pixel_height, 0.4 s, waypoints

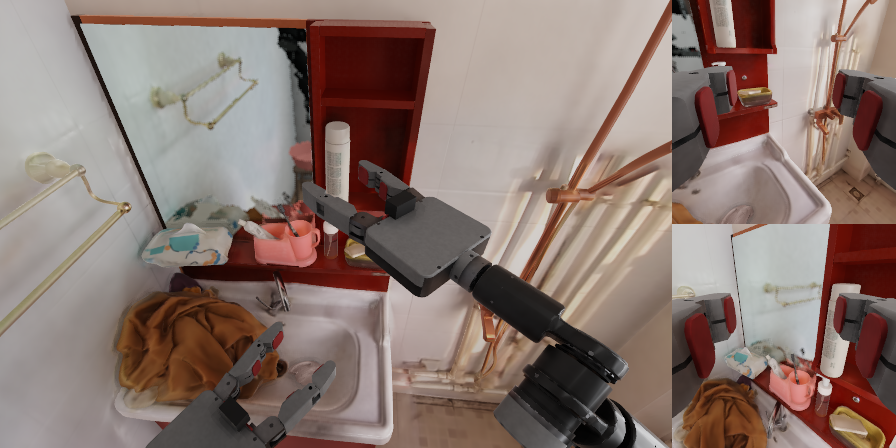R 3 303 498, -61 0 79, 79 2 61, 106. L -57 551 312, 60 0 80, 80 4 -60, 106. Base. Camera 730, 0 63 78, 100 0 0

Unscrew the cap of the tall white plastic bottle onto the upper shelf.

R337181427 L304350179 B518492503
